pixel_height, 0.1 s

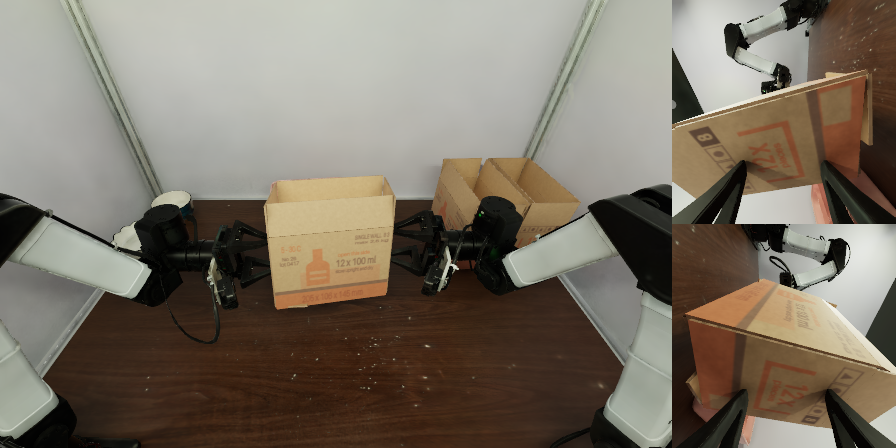R 110 404 431, -100 0 4, 0 -100 -9, 75. L -122 407 403, 100 1 3, -1 100 6, 74. Camera 582, 0 64 77, 100 0 0

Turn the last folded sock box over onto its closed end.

R386252173516492499501 L278256172520498501501
